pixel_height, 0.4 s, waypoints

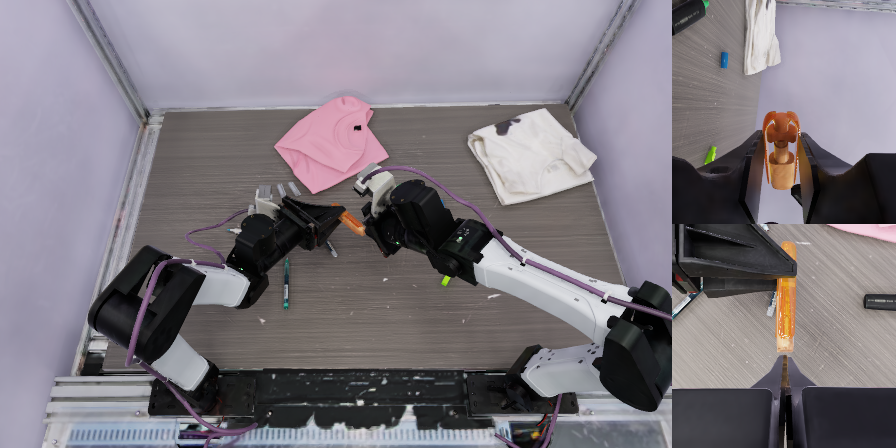R 37 783 430, -59 56 57, 70 0 72, 0. L -27 810 483, 65 15 75, 9 -99 12, 25. Camera 966, -3 87 49, 100 3 0

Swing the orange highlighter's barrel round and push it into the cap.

R370230181500501499500 L340212170506502497475
